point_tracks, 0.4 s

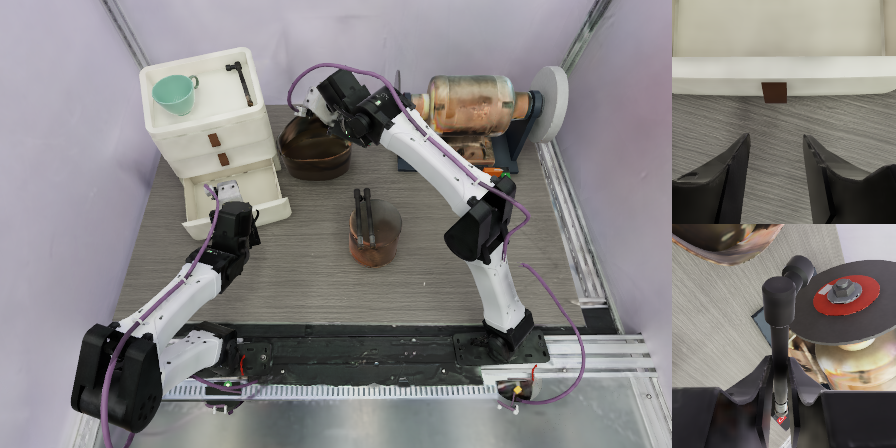R 66 -211 879, -5 -24 97, 39 -90 -20, 11. L -232 14 947, -22 -40 89, 96 -24 13, 37. Camera 909, -4 -49 -87
0: (372.7, 130.2, 0.763)
1: (362.5, 136.4, 0.882)
2: (368.2, 123.3, 0.876)
10: (239.6, 253.3, 0.840)
11: (251.5, 227.1, 0.951)
12: (227.9, 232.8, 0.943)

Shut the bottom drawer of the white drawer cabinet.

0: (365.1, 138.3, 0.815)
1: (363.8, 134.6, 0.930)
2: (365.2, 126.1, 0.923)
10: (239.8, 257.1, 0.873)
11: (252.4, 231.0, 0.983)
12: (229.3, 236.7, 0.977)
